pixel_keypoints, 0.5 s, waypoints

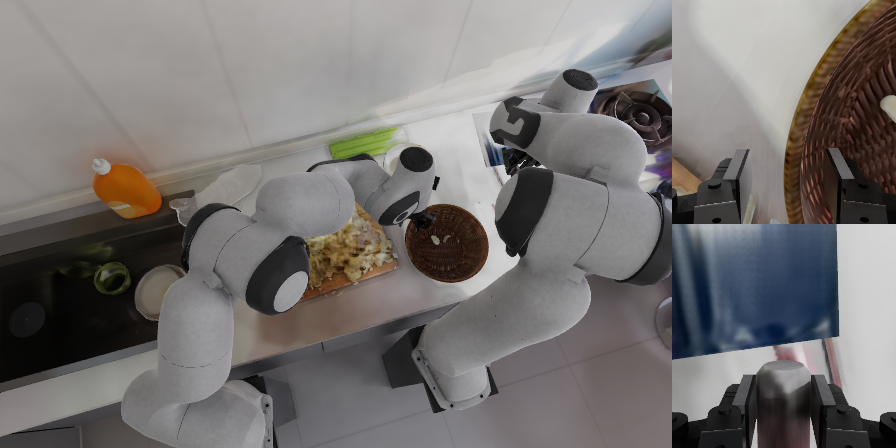R 481 -148 1141, 0 42 91, 100 -2 1, 26. L 202 0 1188, 10 41 90, 91 33 -26, 36. Camera 1372, 0 -38 -93

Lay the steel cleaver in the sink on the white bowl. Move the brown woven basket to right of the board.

R682384493662423494669423494 L569450432578489437555476440
